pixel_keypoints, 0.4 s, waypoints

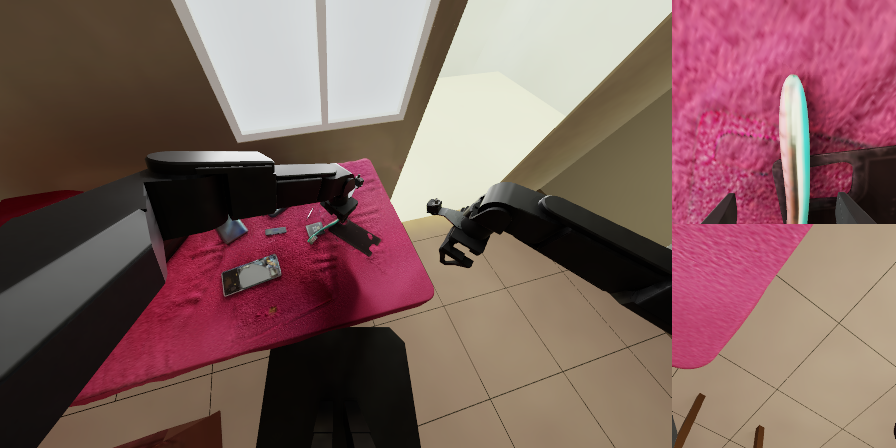R 292 55 500, -2 53 85, 61 -67 42, 99. L 7 -26 654, 0 53 85, 73 58 -36, 46. Base. Camera 563, 1 -53 -85

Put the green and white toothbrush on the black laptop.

L503455505509498507497483501 B500500500
